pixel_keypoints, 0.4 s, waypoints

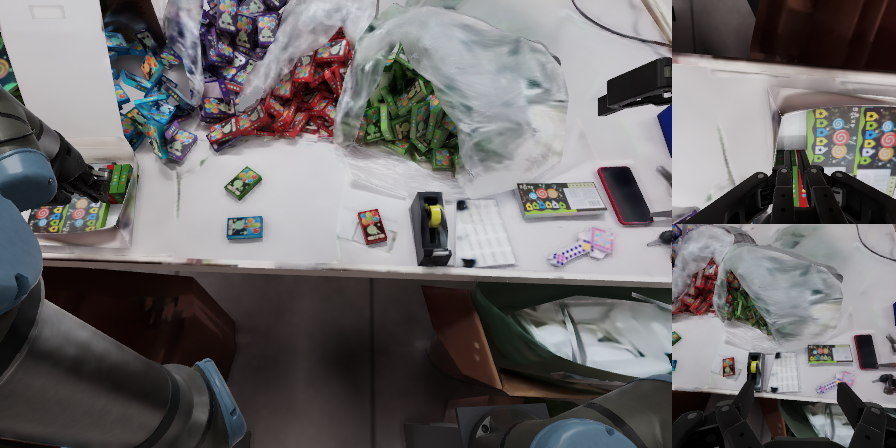R 351 -136 433, -3 -1 100, 100 -3 3, 88. L -481 -56 758, -3 38 93, -100 5 -5, 12. Camera 747, 2 -46 -89

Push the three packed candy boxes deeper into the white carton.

R890261500753327500846325500 L241425555266470545284469545
